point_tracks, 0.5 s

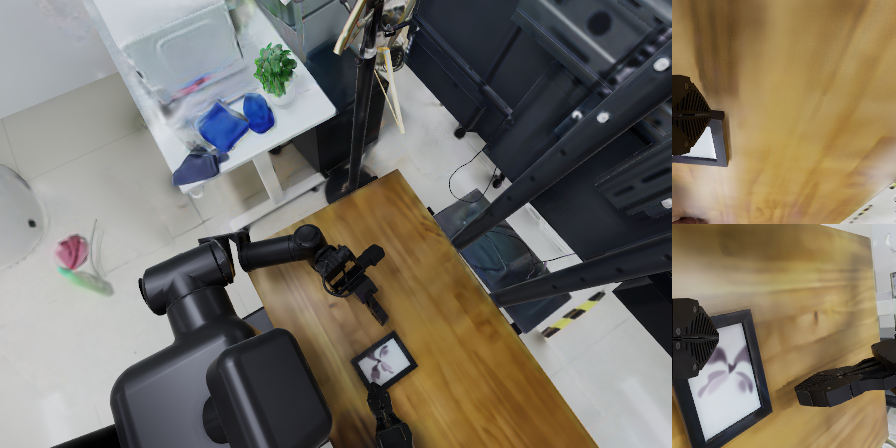R 103 438 876, -22 -41 88, 95 -29 10, 0. L 134 274 945, 49 74 46, 46 23 -86, 0. Camera 1012, 0 -34 -94
0: (391.6, 433.7, 0.770)
1: (371.2, 390.9, 0.875)
2: (378.3, 388.3, 0.877)
10: (364.1, 292.7, 0.889)
11: (385.0, 321.6, 0.936)
12: (381.0, 318.2, 0.953)

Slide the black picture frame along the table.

0: (384.5, 384.9, 0.793)
1: (357.4, 363.9, 0.904)
2: (381.8, 351.5, 0.913)
10: (350.6, 266.1, 0.862)
11: (377.7, 292.9, 0.913)
12: (366.7, 284.8, 0.953)
